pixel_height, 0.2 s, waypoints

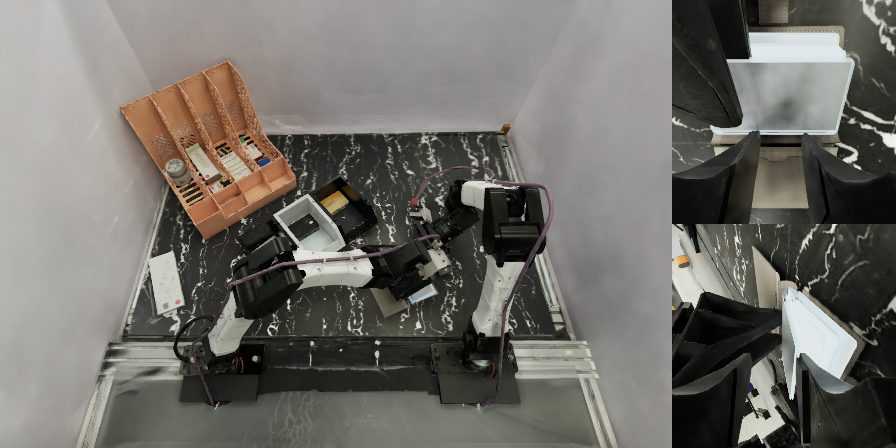R 199 908 412, -76 56 -33, 51 83 23, 37. L 166 932 362, 52 82 23, 40 1 -92, 33. Camera 962, -2 86 51, 100 2 0

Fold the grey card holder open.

R414263060504501501501 L400283066500500500499
